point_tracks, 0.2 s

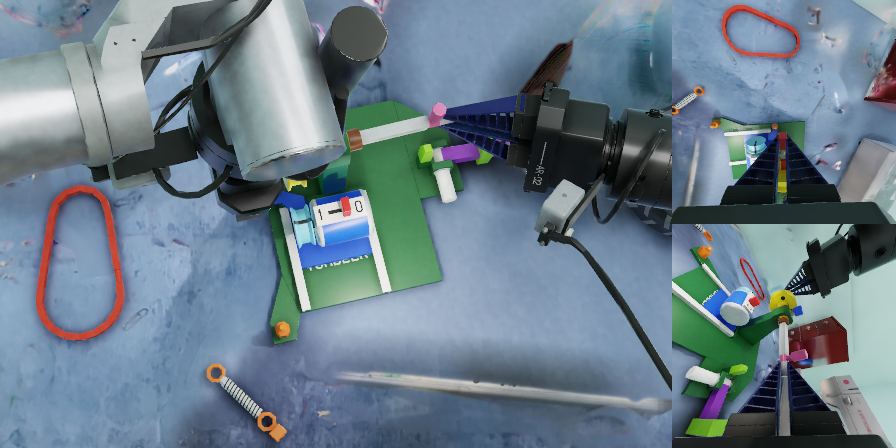R 113 -103 790, -97 -14 18, -6 -59 -80, 11. L -100 -56 754, -25 15 96, -24 -97 9, 11. Camera 858, 3 -27 -96
0: (572.5, 136.2, 0.769)
1: (448.1, 132.0, 0.802)
2: (449.9, 110.0, 0.777)
10: (250.3, 133.6, 0.640)
11: (227.8, 150.3, 0.756)
12: (235.0, 181.2, 0.753)

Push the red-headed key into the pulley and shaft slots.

0: (572.5, 136.2, 0.769)
1: (448.5, 128.1, 0.798)
2: (449.6, 114.2, 0.782)
10: (258.9, 134.1, 0.639)
11: (235.7, 154.2, 0.754)
12: (240.4, 174.5, 0.753)
